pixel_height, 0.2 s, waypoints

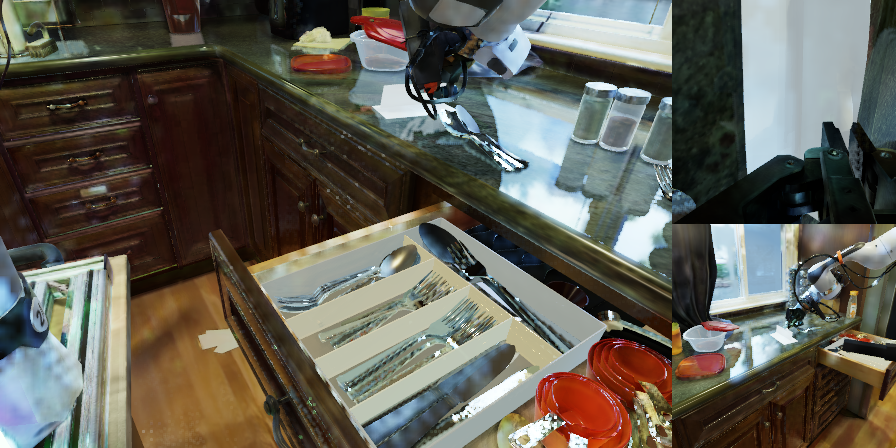R 165 225 819, -22 66 71, -18 -75 64, 9. Camera 278, 0 55 84, 100 0 0

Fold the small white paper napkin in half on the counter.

R422090047498500498491
